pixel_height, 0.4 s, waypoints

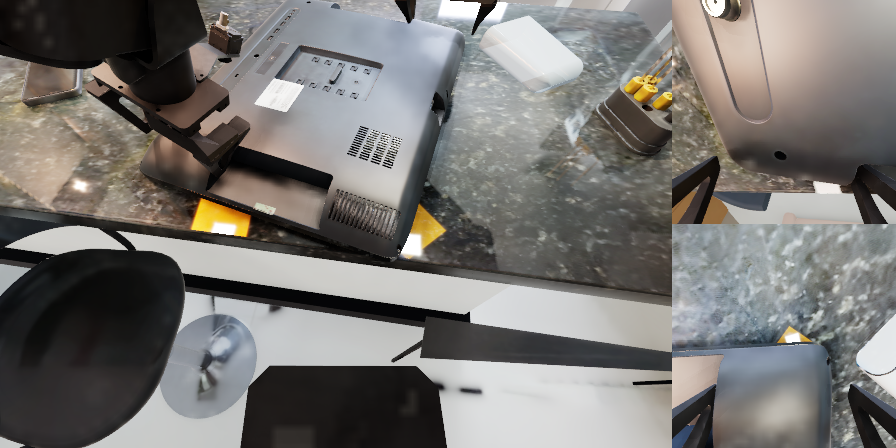R 179 266 541, 19 96 19, 92 -10 -38, 100. L -182 264 259, -23 97 6, 85 23 -47, 100. Base. Camera 308, 0 87 50, 100 0 0

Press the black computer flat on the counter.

R452023041499504499499 L172136050504493500499 B500500500
